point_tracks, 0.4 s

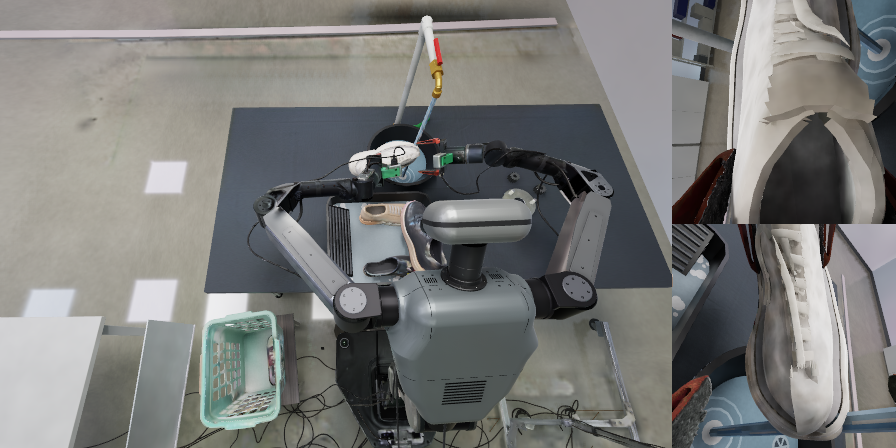R 303 -234 1060, -88 -5 48, -15 -92 -37, 90. L 154 -213 1078, 34 -48 81, 15 88 45, 61. Camera 1166, 0 -36 -93
0: (458.9, 155.3, 1.003)
1: (423.0, 172.7, 1.081)
2: (421.6, 141.3, 1.040)
10: (370.9, 175.9, 0.981)
11: (380.0, 174.9, 1.096)
12: (378.1, 153.0, 1.060)

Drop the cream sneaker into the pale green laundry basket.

0: (461.0, 154.7, 0.999)
1: (424.9, 172.3, 1.078)
2: (423.5, 140.6, 1.036)
10: (369.6, 177.1, 0.981)
11: (378.6, 170.7, 1.087)
12: (377.6, 159.9, 1.069)
